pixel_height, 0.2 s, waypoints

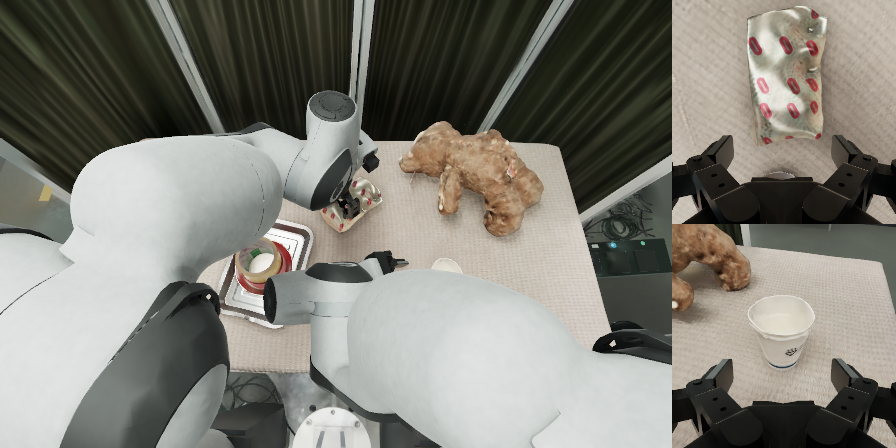R 153 739 173, 79 58 21, 25 0 -97, 85. L -7 745 372, 0 100 2, 63 1 -78, 85. Camera 837, -1 92 39, 100 1 0

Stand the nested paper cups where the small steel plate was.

R410284096500499500501 L334201111498500500500
